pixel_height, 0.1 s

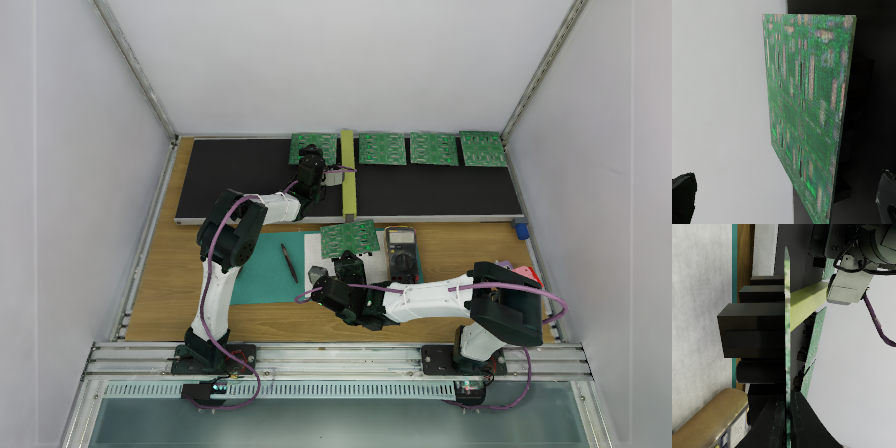R 30 820 391, -6 38 92, -14 -92 37, 2. L -71 847 720, 1 35 94, -2 94 -35, 86. Camera 950, 0 86 51, 100 0 0

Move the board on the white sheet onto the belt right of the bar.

R352244175502497510498 L312161104500500500501
